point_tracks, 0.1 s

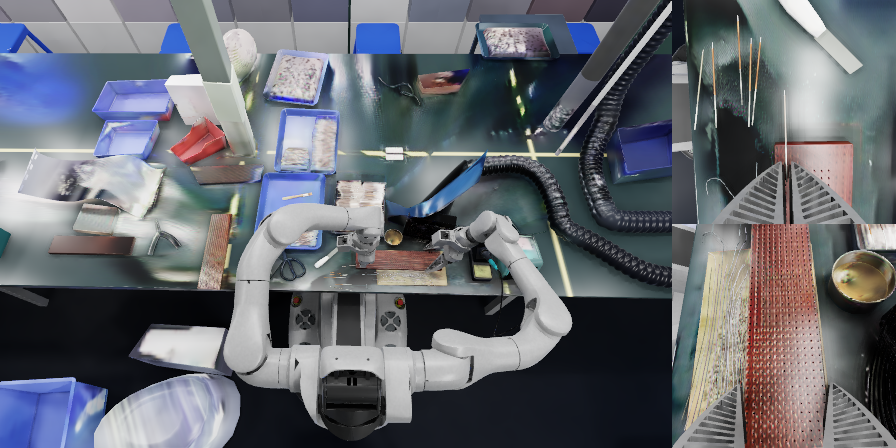R 348 135 1463, -41 41 82, 4 -89 46, 76. L 100 149 1450, 1 45 89, 4 -89 45, 4. Camera 1393, -2 -46 -89
0: (448.3, 248.4, 1.365)
1: (428.7, 271.5, 1.441)
2: (426.9, 248.0, 1.485)
10: (364.3, 251.1, 1.343)
11: (362.7, 260.6, 1.455)
12: (362.6, 266.7, 1.444)

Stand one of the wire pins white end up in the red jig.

0: (448.3, 248.3, 1.365)
1: (428.7, 271.0, 1.442)
2: (427.0, 248.4, 1.484)
10: (364.9, 251.2, 1.343)
11: (363.2, 261.2, 1.454)
12: (363.2, 266.2, 1.445)
